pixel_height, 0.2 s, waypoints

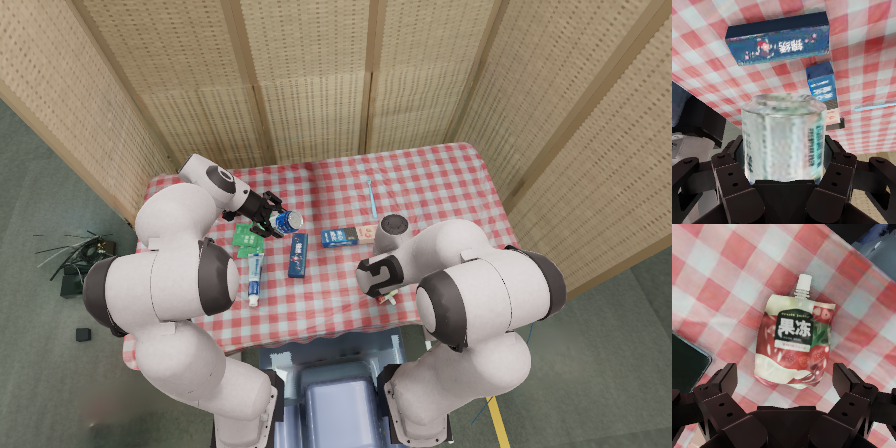R 162 1129 443, 2 100 -1, -74 1 -68, 85. L -157 986 547, 69 71 -15, 21 -1 98, 64. Camera 1202, 1 87 49, 100 -1 0

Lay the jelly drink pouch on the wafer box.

R386283062502520503500 L282225216500501500460
